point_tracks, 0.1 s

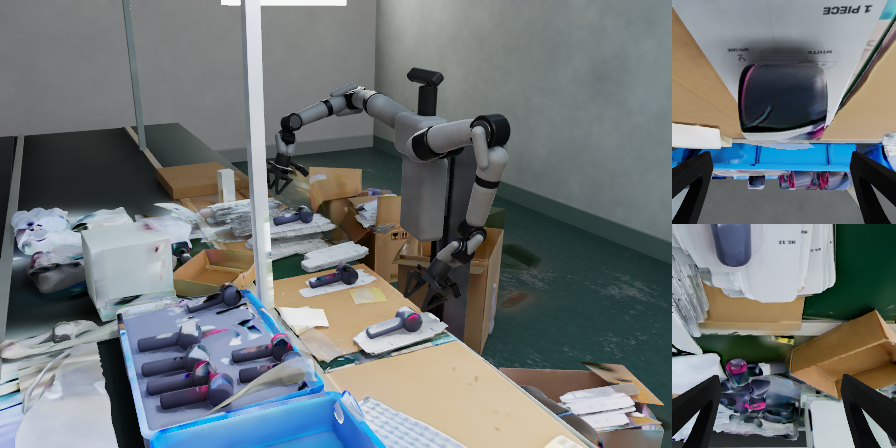R -227 -130 2178, -30 93 18, 45 31 -84, 77. L 223 216 1653, -59 81 2, 41 32 -85, 88. Camera 869, 0 -94 -34
0: (283.7, 157.7, 2.156)
1: (269.6, 185.4, 2.219)
2: (279.1, 192.3, 2.137)
10: (441.1, 266.6, 1.651)
11: (426.1, 309.8, 1.607)
12: (405.7, 293.0, 1.699)

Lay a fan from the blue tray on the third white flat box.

0: (283.7, 157.7, 2.156)
1: (269.6, 185.4, 2.219)
2: (279.2, 192.3, 2.137)
10: (436.4, 249.2, 1.623)
11: (425.5, 295.1, 1.585)
12: (404.0, 279.0, 1.678)
